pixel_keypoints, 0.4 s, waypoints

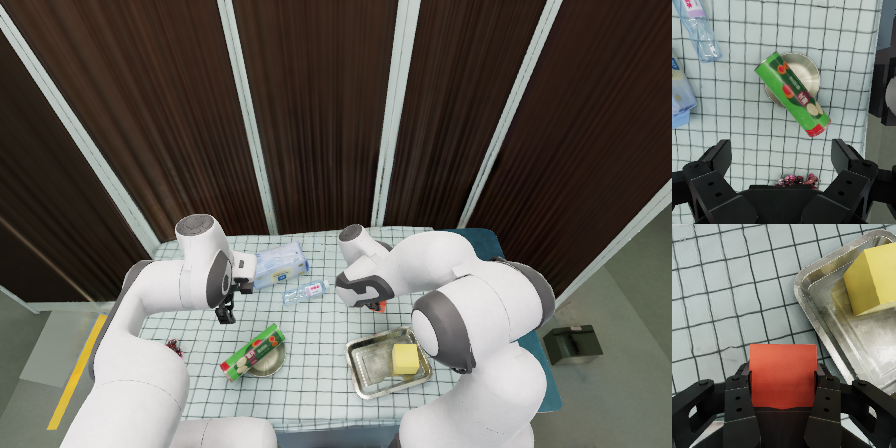R 139 249 1129, 31 69 65, -25 72 -64, 43. L -268 211 905, 0 65 76, 5 76 -64, 85. Camera 1139, 0 -65 -76

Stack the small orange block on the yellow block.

R567618426576656405562667427
